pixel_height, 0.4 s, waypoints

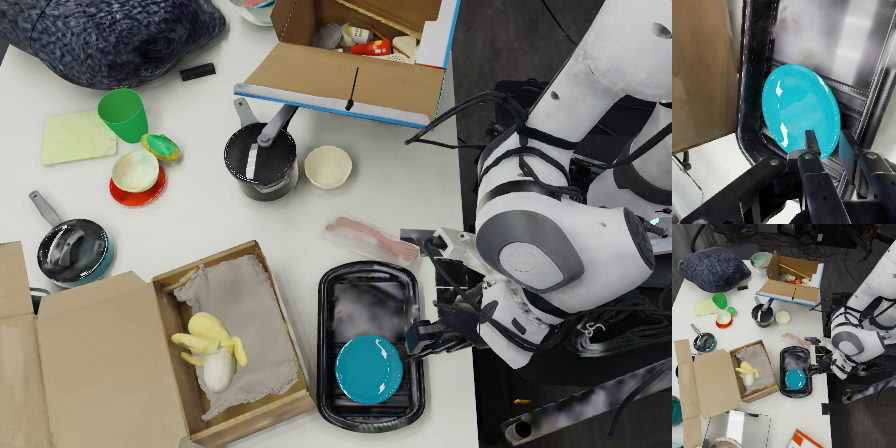R 84 795 205, -61 78 -13, 77 62 16, 21. Camera 854, -3 89 46, 100 3 0

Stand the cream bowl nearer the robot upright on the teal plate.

R390299082497550498499
